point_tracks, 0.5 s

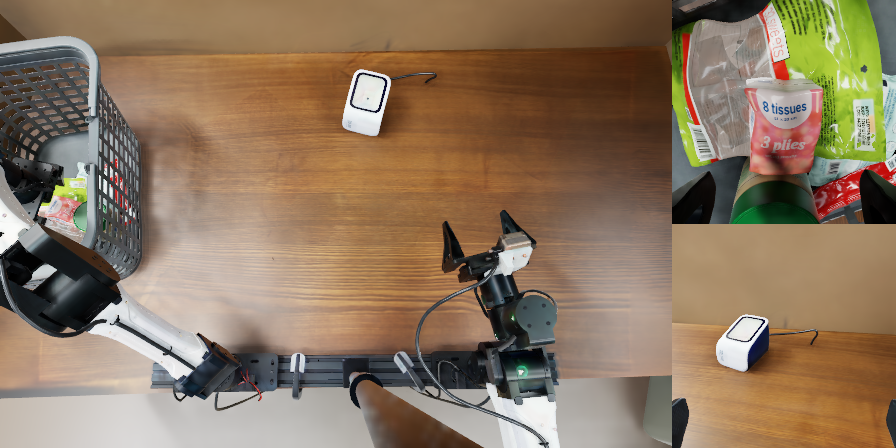R 246 1 734, -19 -92 33, 98 -18 8, 104. L -543 -41 802, -14 21 97, 19 -95 23, 71. Camera 893, 0 -30 -95
0: (498.8, 291.4, 0.694)
1: (442.6, 230.6, 0.729)
2: (510.2, 218.0, 0.739)
10: (13.8, 183.6, 0.686)
11: (60.0, 180.3, 0.813)
12: (43.3, 225.3, 0.792)

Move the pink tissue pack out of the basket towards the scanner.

0: (498.9, 291.4, 0.694)
1: (442.6, 230.6, 0.728)
2: (510.2, 218.0, 0.738)
10: (24.1, 189.5, 0.705)
11: (67.8, 184.6, 0.832)
12: (49.9, 228.4, 0.811)
